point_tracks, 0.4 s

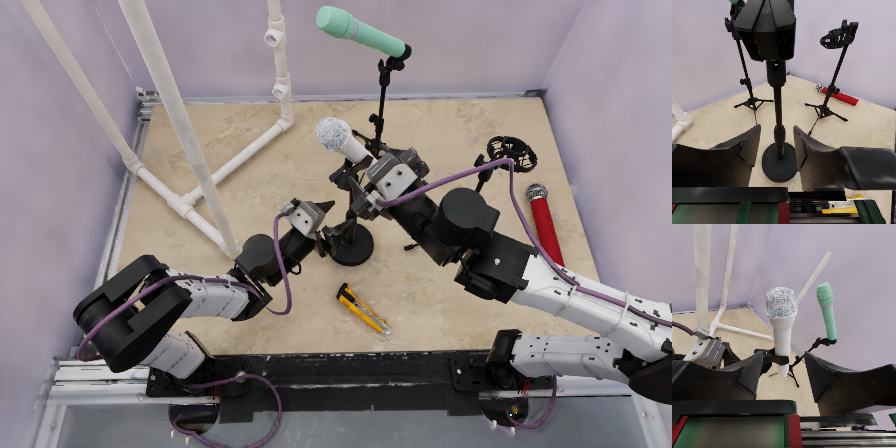R 52 -93 717, -63 -70 33, 70 -70 -16, 67. L 7 -22 901, 70 -67 24, 71 62 -35, 50. Camera 964, 0 -48 -88
0: (421.8, 218.6, 0.677)
1: (349.6, 184.8, 0.723)
2: (388.8, 145.1, 0.710)
10: (295.7, 254.8, 0.873)
11: (352.4, 224.1, 0.889)
12: (327.3, 202.4, 0.913)

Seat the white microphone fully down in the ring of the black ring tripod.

0: (421.8, 219.7, 0.680)
1: (350.1, 186.7, 0.728)
2: (389.0, 146.8, 0.714)
10: (295.8, 254.8, 0.873)
11: (352.5, 224.1, 0.889)
12: (327.3, 202.4, 0.913)
